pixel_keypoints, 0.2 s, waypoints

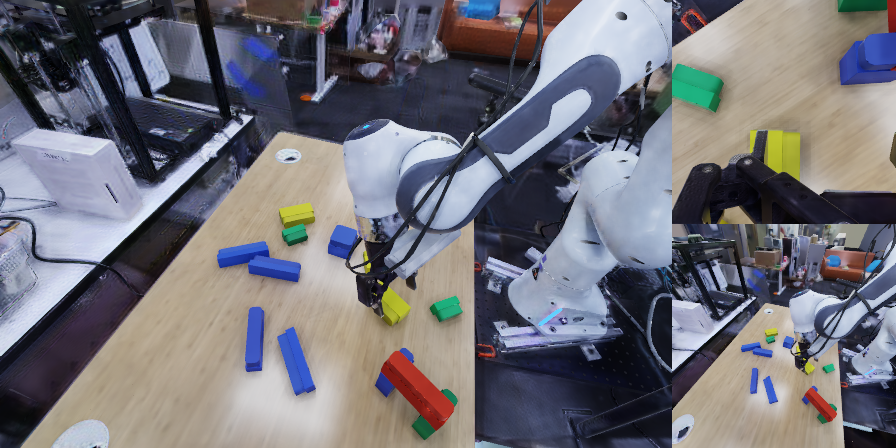R 118 151 640, 21 85 48, -77 45 -45, 88. Camera 693, 5 -69 -72

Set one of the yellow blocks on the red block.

R544534567565584564533622569
